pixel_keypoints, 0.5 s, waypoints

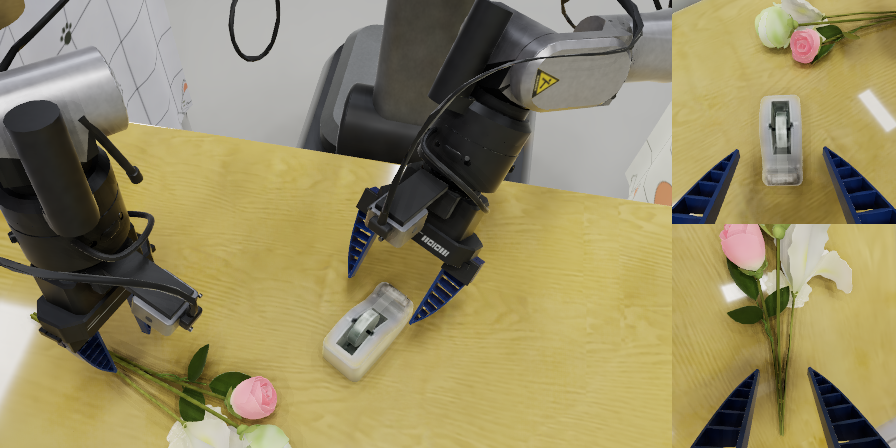R -219 122 656, 3 71 71, -46 64 -62, 48. L 56 71 694, -42 81 41, -76 -56 33, 81. Camera 715, 0 -51 -86

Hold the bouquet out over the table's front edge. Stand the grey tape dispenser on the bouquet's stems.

R277624581325694565287760572 L581528552501615546566691550
